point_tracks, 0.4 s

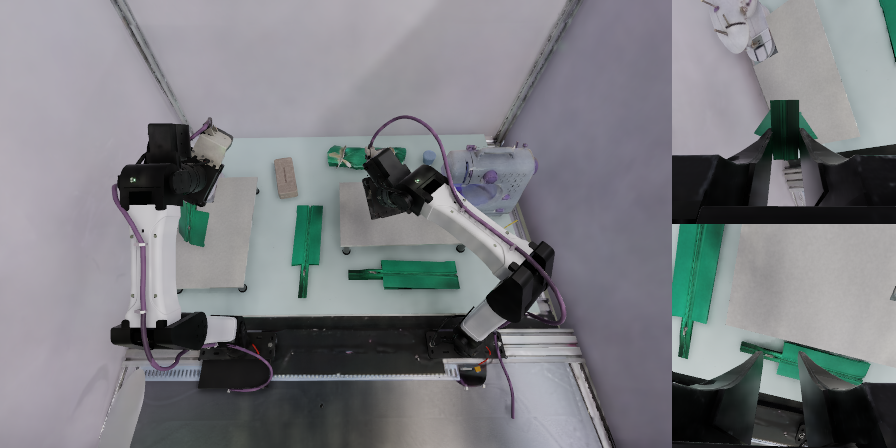R 116 -37 868, -13 -5 99, 96 -24 11, 36. L -310 -78 758, -8 -19 98, 87 47 16, 25. Camera 958, -2 -51 -86
0: (394.9, 210.2, 0.749)
1: (370.5, 212.2, 0.865)
2: (391.0, 207.0, 0.871)
10: (178.4, 194.7, 0.640)
11: (207.9, 194.2, 0.761)
12: (189.4, 184.5, 0.754)

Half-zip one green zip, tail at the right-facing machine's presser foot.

10: (147.4, 201.5, 0.631)
11: (183.0, 195.9, 0.750)
12: (168.4, 192.1, 0.748)
